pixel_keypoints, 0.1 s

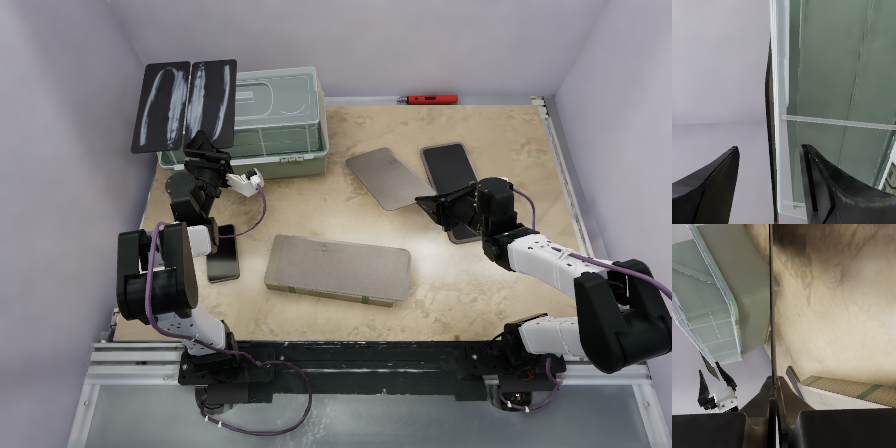R 195 -55 963, -47 -43 77, 19 81 56, 2. L -292 -181 964, 17 -86 47, 3 49 87, 47. Camera 966, -3 -48 -88

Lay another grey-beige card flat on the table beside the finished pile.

R616494516583448511583457508 L353445500375395503366363497
